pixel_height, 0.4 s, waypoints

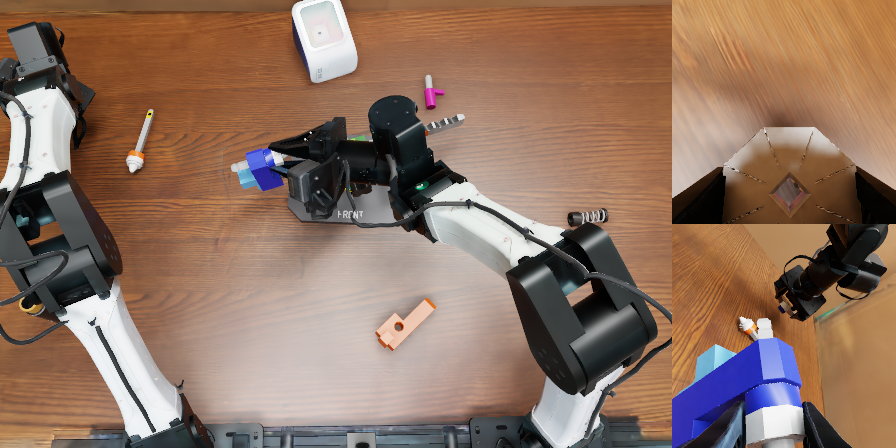R -79 724 337, -95 24 20, -7 -79 61, 28. L -464 841 469, -46 83 31, 43 -10 90, 57. Camera 896, 0 95 31, 100 0 0

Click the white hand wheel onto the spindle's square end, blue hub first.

R274164174499495501472 L087113092511497463459
